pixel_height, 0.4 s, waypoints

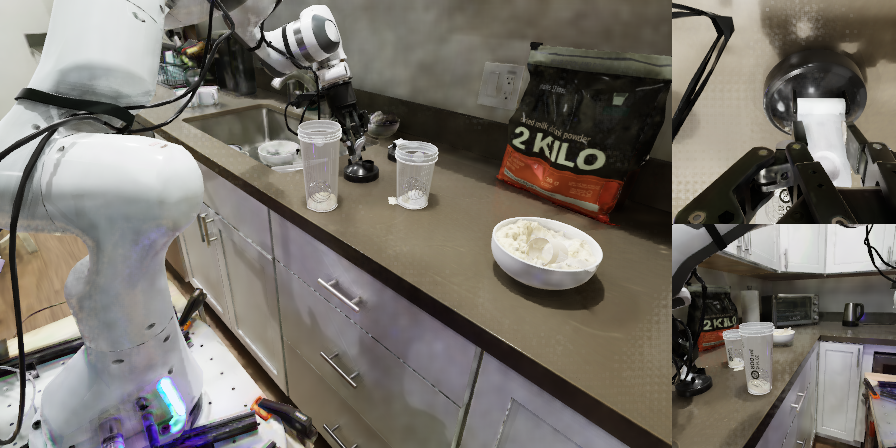R 50 360 998, 30 91 -28, 71 -1 71, 32. Camera 432, 0 51 86, 100 1 0

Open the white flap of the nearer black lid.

R355150072472484470468
